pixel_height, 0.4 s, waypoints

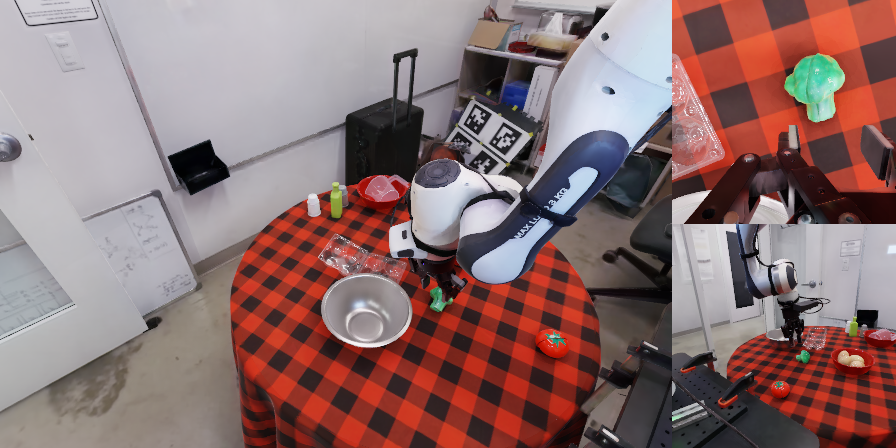R 198 617 519, 16 98 14, 64 0 -77, 50. Camera 699, -2 63 78, 100 4 0

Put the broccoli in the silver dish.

R434305020500499500501
